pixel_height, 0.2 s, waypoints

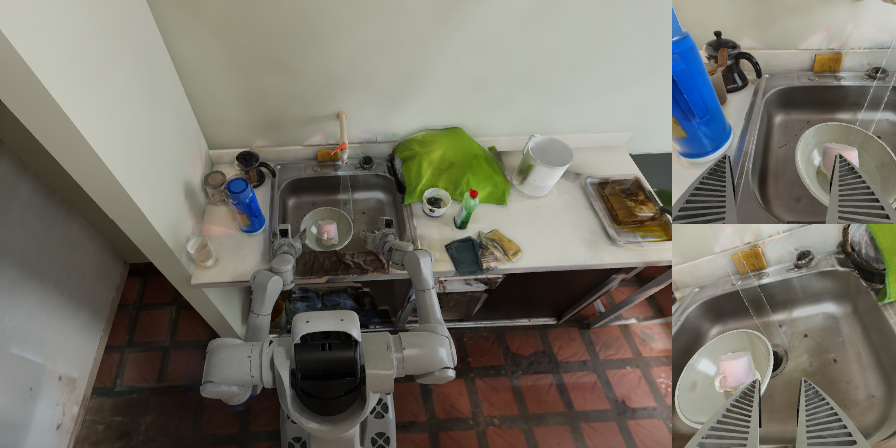R 105 1272 807, -25 68 69, 96 26 9, 43. L -207 1215 778, -7 58 81, 100 1 7, 113. Camera 1342, -2 83 56, 100 2 0

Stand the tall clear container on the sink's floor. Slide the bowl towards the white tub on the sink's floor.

R364233064497502501501 L281235137502492500502
